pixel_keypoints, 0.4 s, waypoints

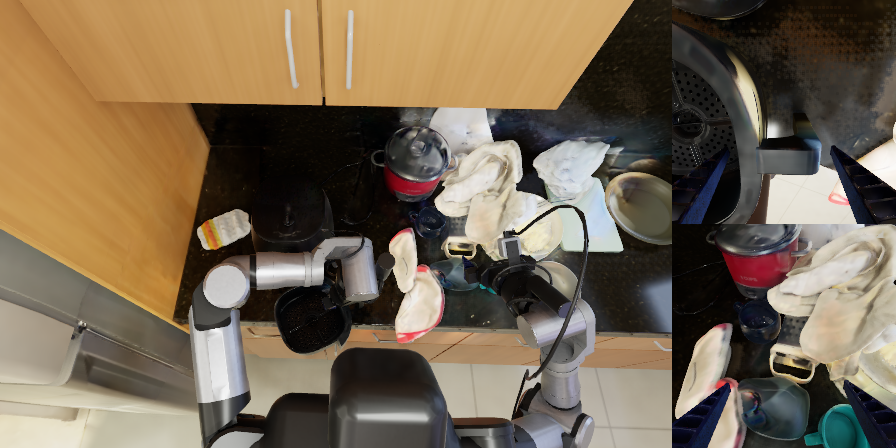R 378 77 1002, -17 -44 88, 98 -19 9, 103. L 41 199 1052, -4 35 93, 91 -37 17, 95. Camera 1122, -1 -44 -90

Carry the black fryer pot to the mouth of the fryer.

L518605536534604532495630532
